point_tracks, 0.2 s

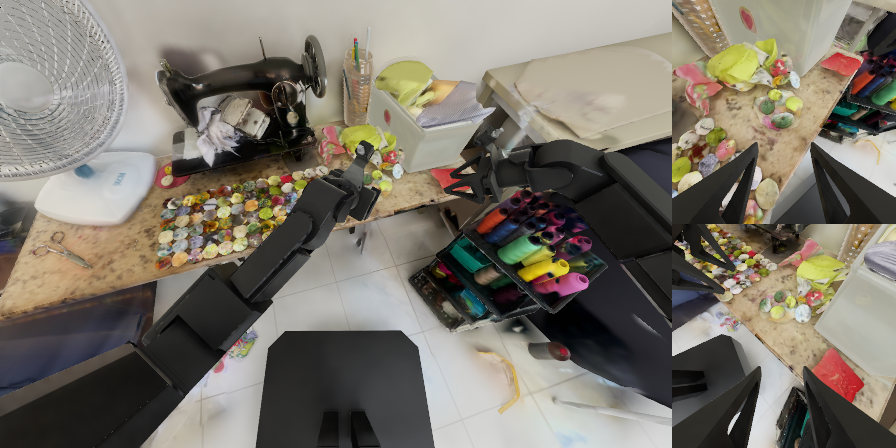R 266 -95 515, -63 4 77, 48 -76 44, 48. L 59 -76 521, 45 -23 86, 82 50 -29, 59. Base. Camera 500, 0 -50 -87
0: (519.3, 170.7, 0.422)
1: (448.8, 192.8, 0.500)
2: (456.6, 172.5, 0.529)
10: (338.9, 197.7, 0.417)
11: (376.8, 199.0, 0.509)
12: (347.5, 183.3, 0.532)
base: (0.000, 0.000, 0.000)

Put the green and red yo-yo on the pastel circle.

0: (519.2, 170.7, 0.422)
1: (448.7, 193.0, 0.500)
2: (456.5, 172.4, 0.530)
10: (338.3, 197.5, 0.417)
11: (376.3, 198.8, 0.509)
12: (346.7, 183.0, 0.533)
